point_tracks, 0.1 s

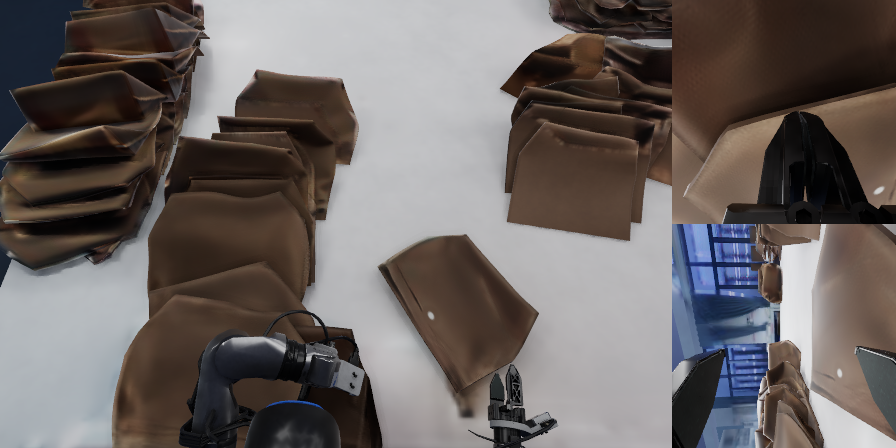R 348 311 860, 16 -84 51, -2 52 86, 81. L -45 316 859, -12 49 86, -28 82 -50, 0. Camera 1028, 2 -49 -87
0: (507.4, 439.0, 0.798)
1: (513.9, 369.3, 0.816)
2: (495.8, 379.4, 0.903)
10: (319.1, 366.2, 0.755)
11: (312.8, 382.3, 0.854)
12: (315.8, 372.6, 0.864)

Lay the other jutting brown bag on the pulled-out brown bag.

0: (505.6, 435.7, 0.800)
1: (504.5, 365.3, 0.820)
2: (488.5, 376.1, 0.906)
10: (319.0, 366.3, 0.755)
11: (312.8, 382.4, 0.854)
12: (315.7, 372.7, 0.864)
